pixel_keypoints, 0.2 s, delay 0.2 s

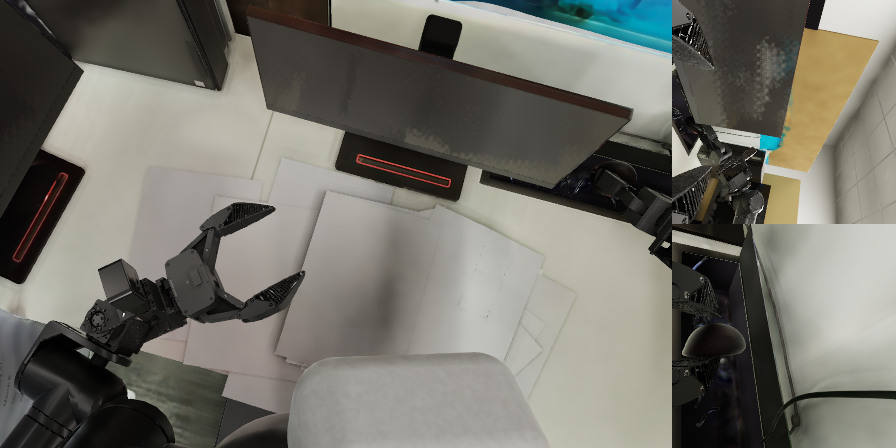R 461 -77 1089, -15 -47 87, 89 32 33, 36. L -53 16 823, 89 -46 -1, 42 83 -37, 92. Camera 1129, 0 -21 -98

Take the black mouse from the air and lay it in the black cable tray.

R807476525760426526775436520 L375583500475574501442468499
